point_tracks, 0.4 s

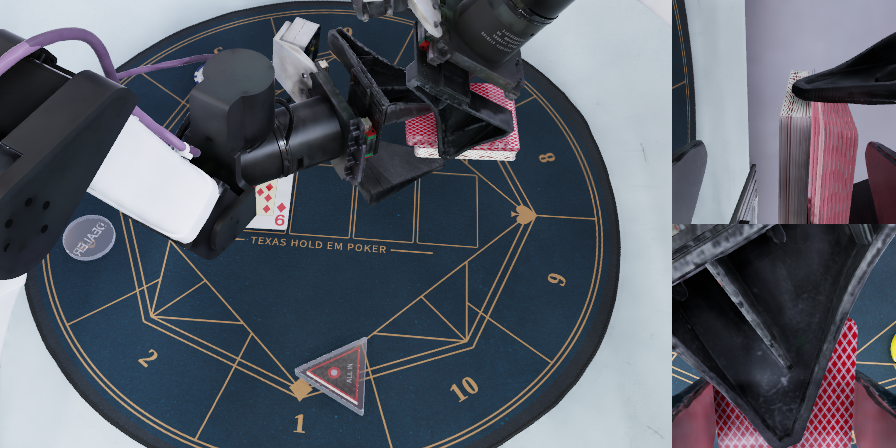R 94 -96 775, -56 47 69, 2 -82 58, 63. L 87 -88 793, 89 -33 32, 8 -57 -81, 80. Camera 731, 0 -56 -83
0: (542.3, 29.4, 0.692)
1: (445.9, 151.0, 0.751)
2: (441.4, 80.1, 0.799)
10: (313.5, 167.5, 0.755)
11: (444.2, 86.6, 0.752)
12: (424.9, 161.4, 0.834)

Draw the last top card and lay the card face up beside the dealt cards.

0: (542.2, 29.6, 0.693)
1: (445.8, 148.4, 0.753)
2: (441.6, 83.1, 0.797)
10: (313.4, 168.2, 0.755)
11: (444.1, 87.6, 0.753)
12: (424.2, 162.5, 0.835)
